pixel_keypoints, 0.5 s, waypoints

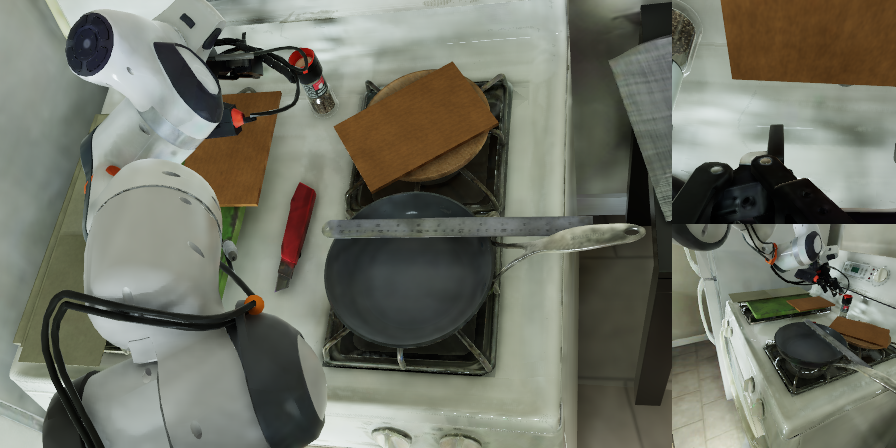R -148 -222 1135, 34 -9 94, -94 3 34, 64. Camera 901, -28 -47 -84

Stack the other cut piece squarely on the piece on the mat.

R358262500423274502374280499
